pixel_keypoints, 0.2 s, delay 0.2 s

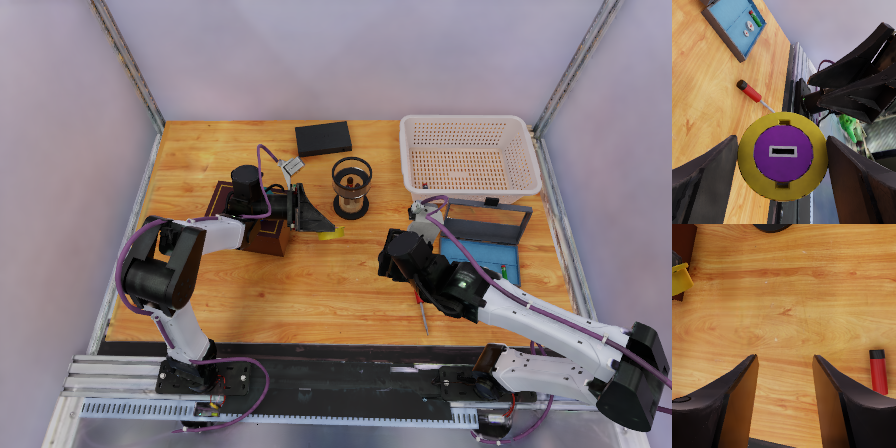R 117 67 890, -21 -38 90, 96 10 27, 40. L -16 0 934, 100 1 7, 7 3 -100, 65. Camera 976, -2 -50 -86

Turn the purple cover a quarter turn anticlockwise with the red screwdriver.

R592583516559570529582571521 L439523511494531544491517495
